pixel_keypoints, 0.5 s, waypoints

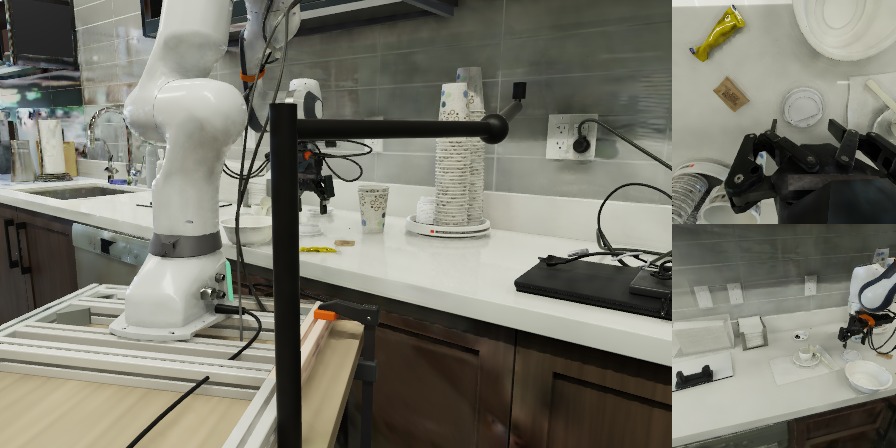R -68 -28 1355, 5 98 18, -77 -8 63, 84. Camera 283, 0 -98 -19

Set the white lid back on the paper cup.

R473426502488495504457489499
